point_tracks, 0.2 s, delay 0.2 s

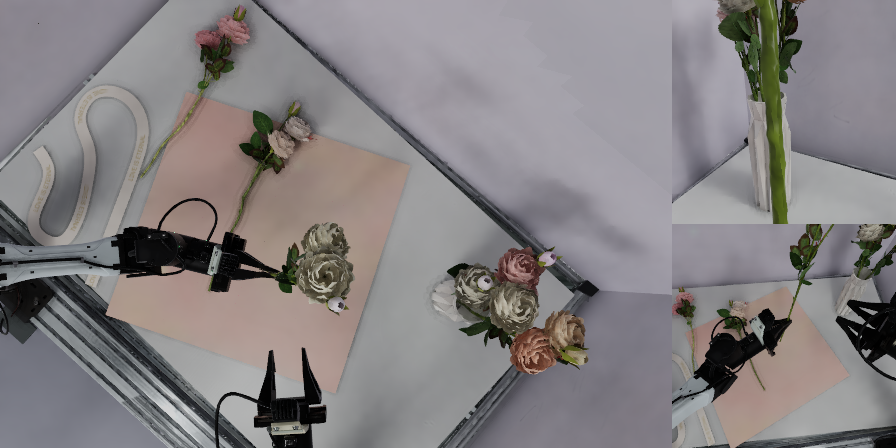R -70 195 903, -7 -99 10, -100 7 0, 44. L -108 84 1052, 97 23 -6, -23 97 -5, 4. Camera 1350, 0 -8 -100
0: (292.9, 442.6, 0.891)
1: (309.5, 356.3, 0.903)
2: (265.9, 359.4, 0.903)
10: (204.5, 256.9, 1.059)
11: (270.7, 280.3, 1.051)
12: (274.0, 266.7, 1.052)

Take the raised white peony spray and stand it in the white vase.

0: (290.7, 415.1, 0.902)
1: (306.5, 330.3, 0.909)
2: (263.0, 334.3, 0.901)
10: (204.6, 257.2, 1.061)
11: (271.1, 279.2, 1.054)
12: (273.9, 267.8, 1.055)
